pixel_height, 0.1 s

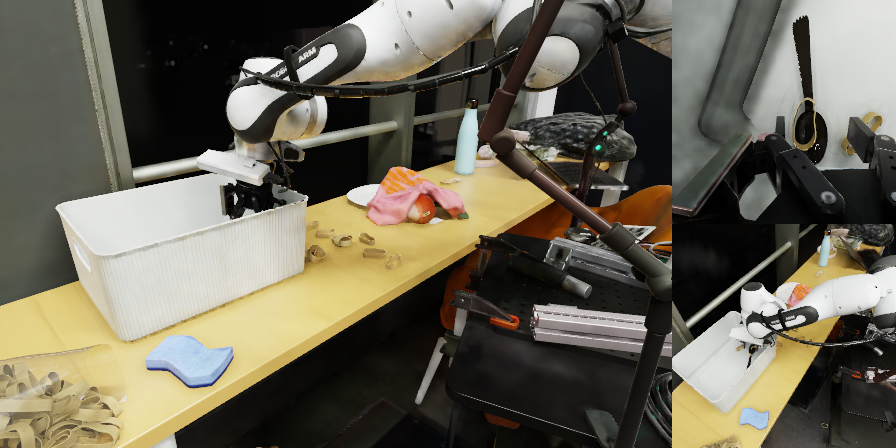R -178 365 825, -15 99 -4, -90 -13 42, 58. Camera 430, 0 38 93, 100 0 0

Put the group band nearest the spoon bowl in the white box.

R245207133513480490515
